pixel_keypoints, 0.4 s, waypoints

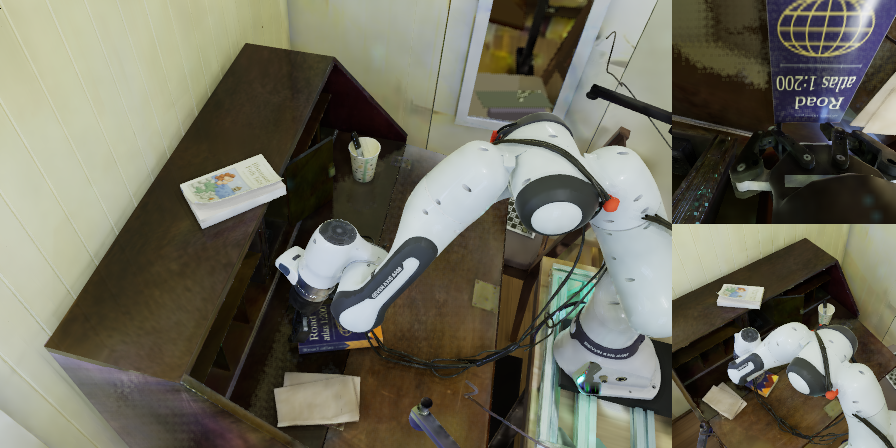R -104 235 1266, -33 63 70, 11 76 -64, 71. Camera 1137, 0 -64 -77

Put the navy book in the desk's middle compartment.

R480607500467624502468672506
